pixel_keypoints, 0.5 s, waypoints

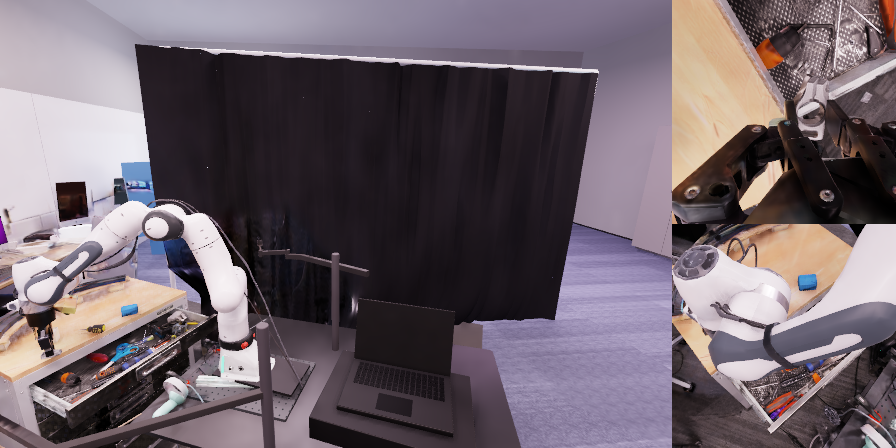R -1015 449 1141, -1 97 25, 60 20 -77, 26. Camera 755, 0 -97 -24

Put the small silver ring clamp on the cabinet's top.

R194635518202679509200683525
